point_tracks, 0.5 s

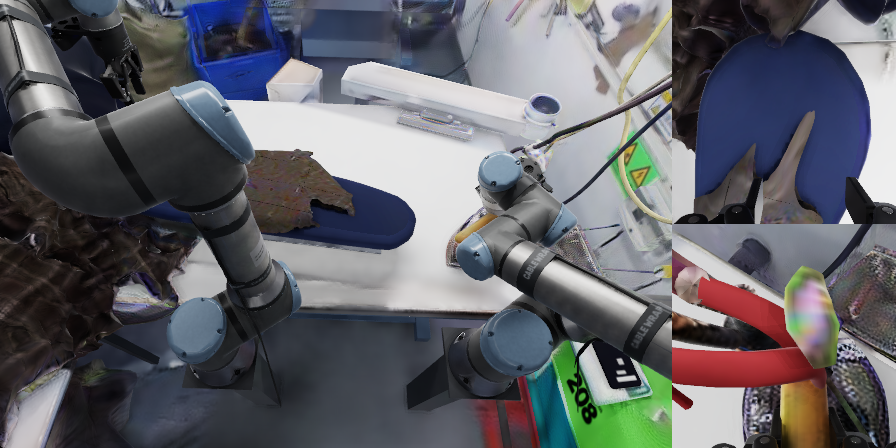R 422 -29 976, 39 23 89, 54 73 -42, 32. L -467 -293 881, -2 63 78, 3 -78 63, 59. Camera 953, 1 -51 -86
0: (499.2, 199.5, 0.869)
1: (492.0, 205.8, 0.987)
2: (506.6, 220.1, 0.965)
10: (112.8, 47.5, 0.787)
11: (141.6, 89.0, 0.906)
12: (129.4, 108.4, 0.856)

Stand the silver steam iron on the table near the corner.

0: (499.5, 200.2, 0.869)
1: (488.2, 202.3, 0.994)
2: (511.2, 225.0, 0.959)
10: (112.8, 47.4, 0.787)
11: (141.6, 88.9, 0.906)
12: (129.3, 108.4, 0.856)
